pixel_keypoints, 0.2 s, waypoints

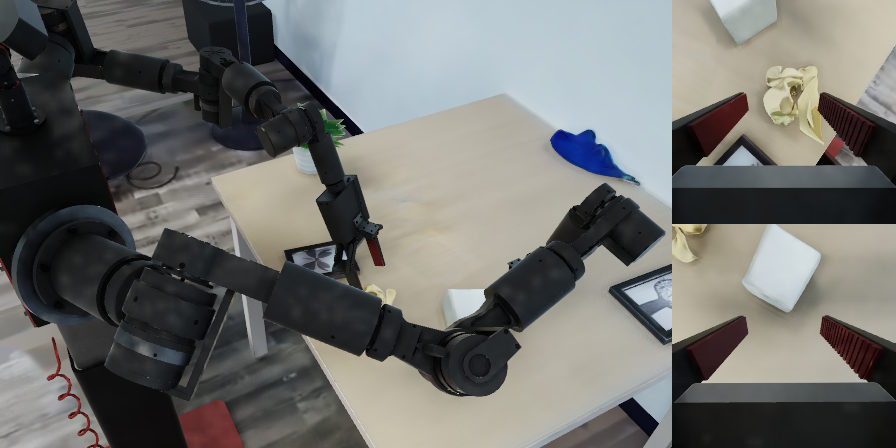R 326 178 1130, -12 59 80, 87 -32 36, 86. L 69 112 1207, 31 83 47, -50 56 -66, 84. Camera 985, 0 -75 -66

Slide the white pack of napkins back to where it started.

R694593500 L513495492519594491544543494
